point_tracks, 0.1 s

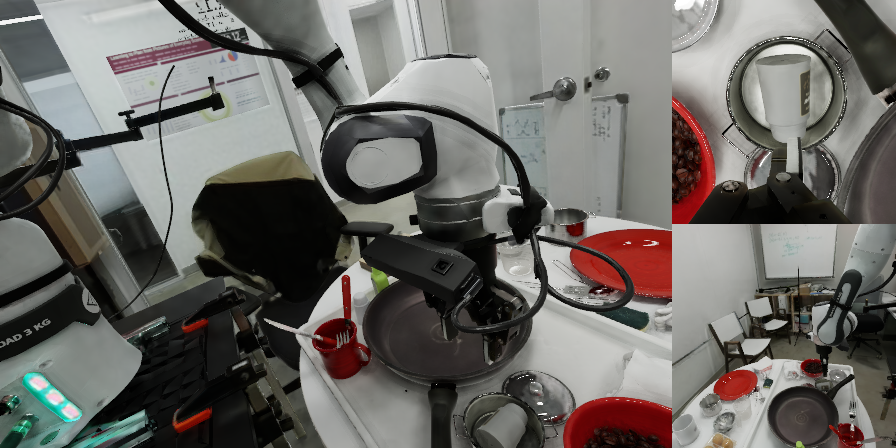R 176 155 430, 22 92 33, -52 -18 84, 54. Camera 498, -28 -89 -35
0: (462.2, 261.6, 0.391)
1: (496.6, 357.1, 0.399)
2: (447.8, 330.0, 0.461)

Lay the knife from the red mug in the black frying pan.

0: (420.3, 229.9, 0.402)
1: (445.7, 327.4, 0.408)
2: (407.7, 301.6, 0.472)
